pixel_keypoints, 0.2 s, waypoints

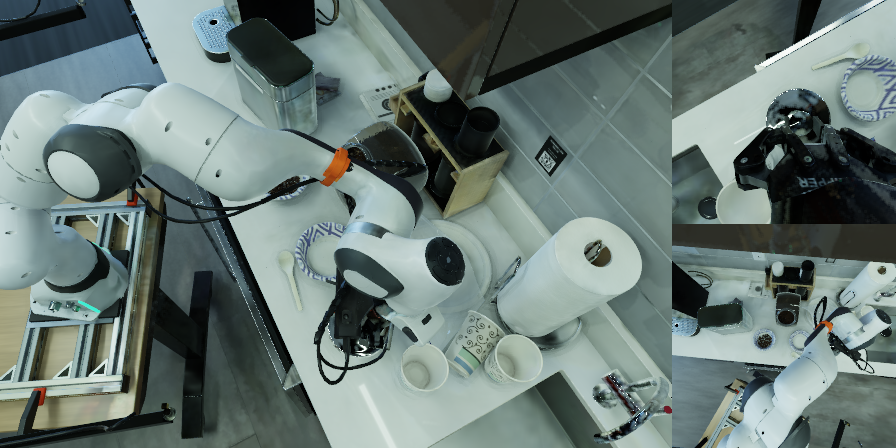R 47 195 907, -31 43 85, 4 -89 46, 42. Camera 988, 0 -46 -89

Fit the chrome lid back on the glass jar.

R546619499522652509523636489
